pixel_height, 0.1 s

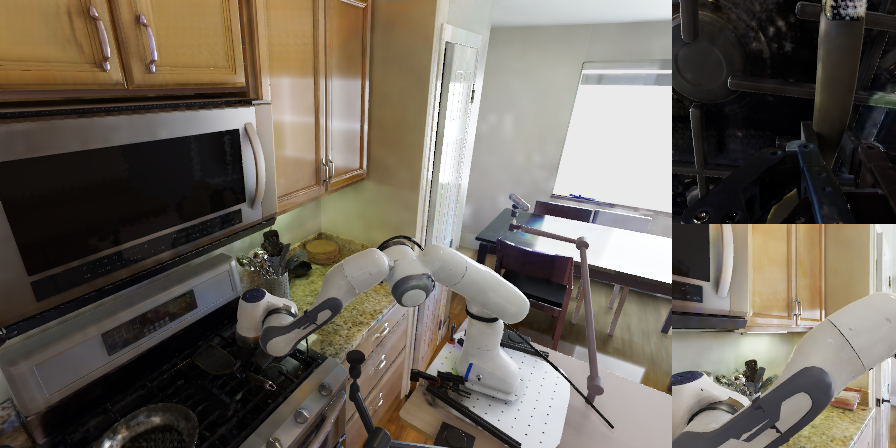R -301 923 915, -18 98 10, -48 0 -88, 22. Camera 985, 0 38 92, 100 0 0

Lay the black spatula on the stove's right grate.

R247375058500500500478
